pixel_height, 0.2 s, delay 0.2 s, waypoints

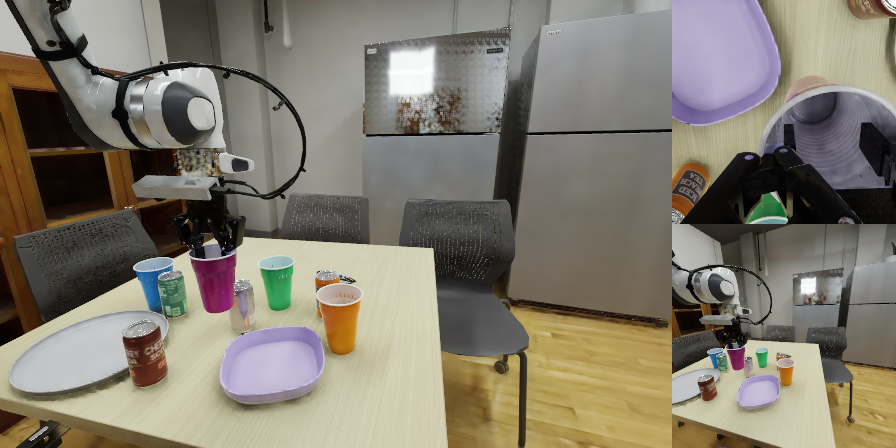R -242 234 592, -1 100 1, -97 -1 22, 51. Camera 420, -1 26 96, 100 3 0

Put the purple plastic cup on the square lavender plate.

R232230263499501499501
